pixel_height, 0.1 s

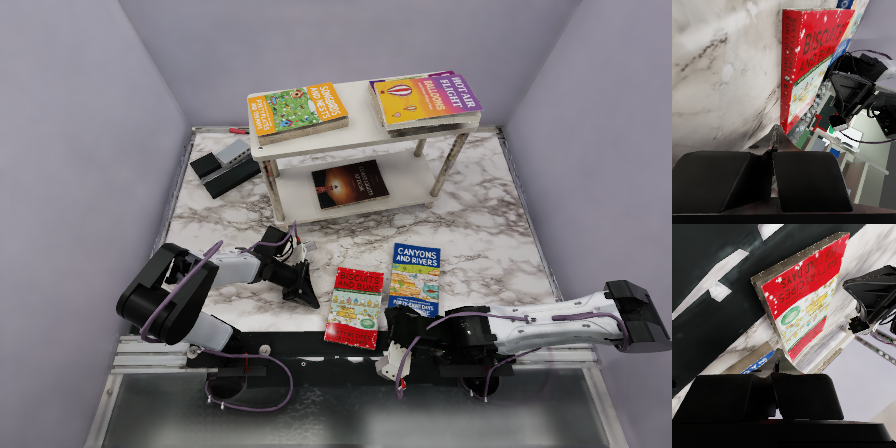R 135 799 189, -53 81 23, -75 -58 30, 0. L -49 825 229, 79 59 -16, 59 -81 -6, 0. Camera 851, 0 87 49, 100 0 0

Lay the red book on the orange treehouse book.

R389318040498497498500 L319300030503502495500
